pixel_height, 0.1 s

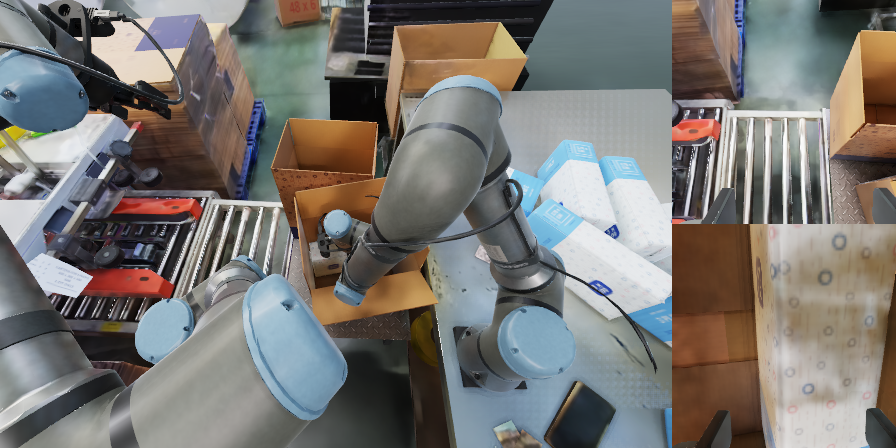R 27 917 474, 14 96 24, -17 -22 96, 87. L -396 342 493, 2 86 50, 100 1 -4, 87. Camera 1102, -3 84 54, 100 4 0

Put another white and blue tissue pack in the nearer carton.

R354246249488500498501
